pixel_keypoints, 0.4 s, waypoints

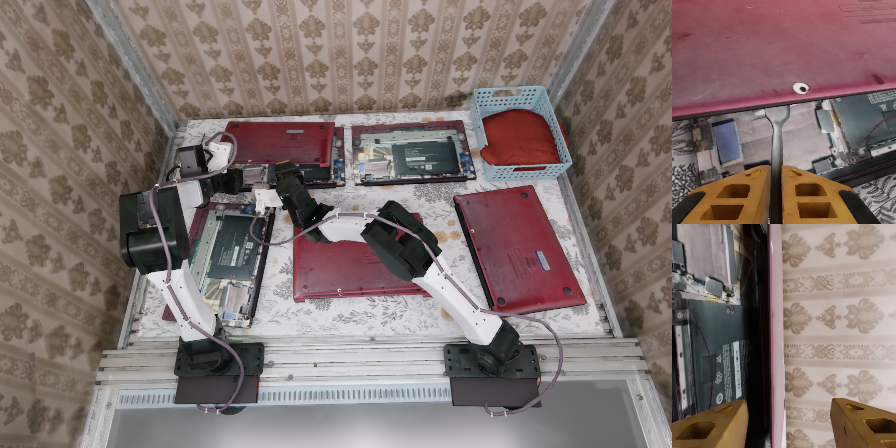R -139 -136 1100, -34 -66 67, -4 -70 -71, 40. L -273 -134 1139, 33 -28 90, 94 13 -30, 5. Camera 976, -5 -49 -87

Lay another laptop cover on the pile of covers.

R462460520452434522449405518 L376440500404429501399427499
